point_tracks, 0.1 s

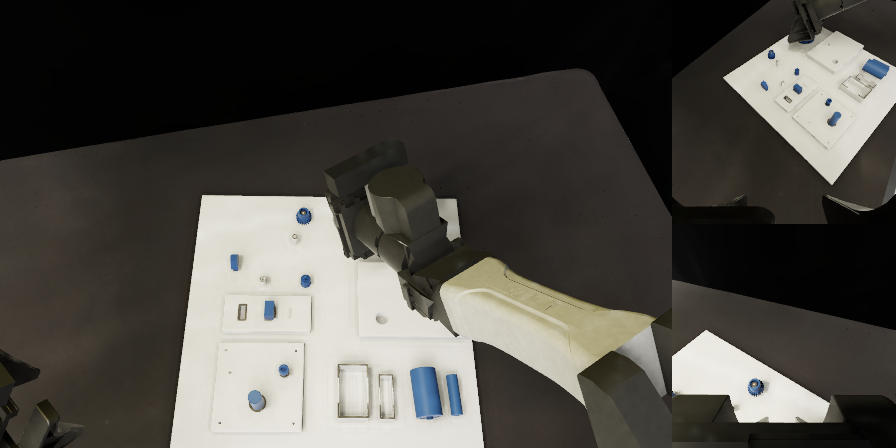R 16 -5 776, -46 -41 79, 85 -46 26, 27. L -279 177 548, 49 -14 86, 71 63 -31, 74. Camera 744, 3 -46 -89
0: (394.8, 260.5, 0.682)
1: (333.0, 227.8, 0.770)
2: (361.6, 212.5, 0.782)
10: (-92.4, 469.5, 0.445)
11: (76.9, 442.1, 0.533)
12: (22.7, 371.7, 0.562)

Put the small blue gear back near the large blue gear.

0: (371.3, 252.7, 0.682)
1: (307.7, 218.3, 0.763)
2: (336.8, 201.5, 0.776)
10: (-92.5, 469.4, 0.445)
11: (76.8, 442.0, 0.533)
12: (22.7, 371.4, 0.562)
